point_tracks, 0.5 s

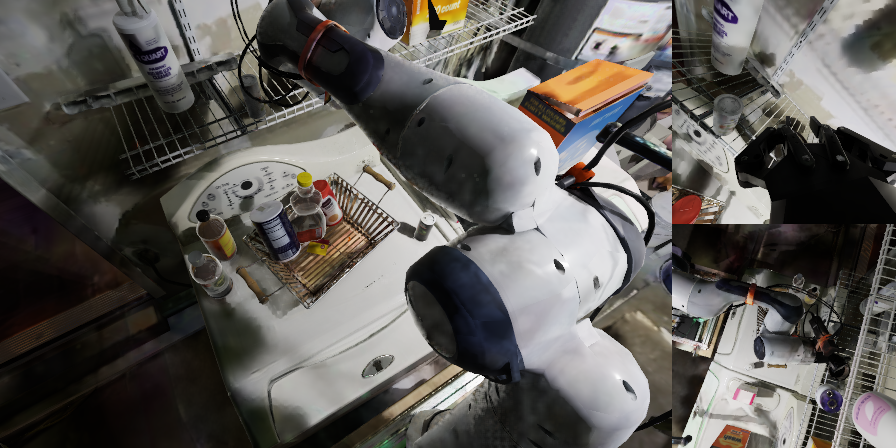R -123 -400 713, -59 -31 75, 37 -93 -9, 34. Camera 825, 0 -54 -84
0: (308.5, 31.0, 0.623)
1: (274.7, 50.5, 0.715)
2: (283.6, 26.0, 0.711)

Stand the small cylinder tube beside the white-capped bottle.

0: (295.9, 33.3, 0.595)
1: (284.8, 72.8, 0.716)
2: (260.6, 32.3, 0.679)
